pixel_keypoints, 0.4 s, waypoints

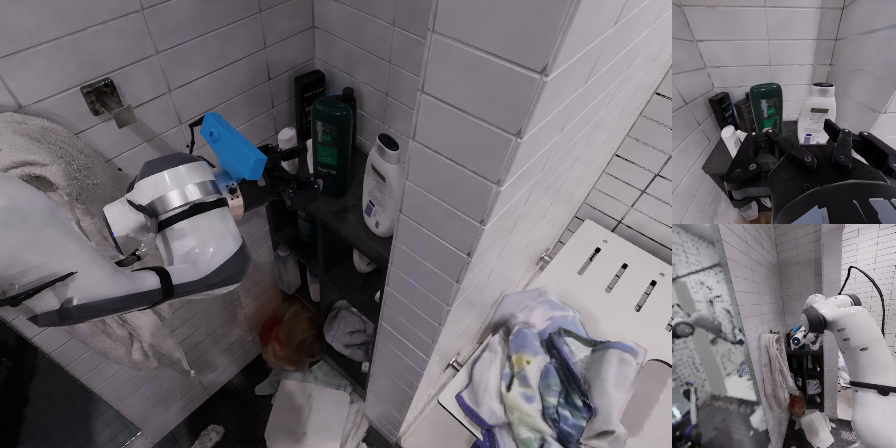R -39 -107 763, 74 -36 57, 65 59 -48, 82. Camera 824, 0 -64 -76

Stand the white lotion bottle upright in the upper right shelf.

R428443449478394449510450430
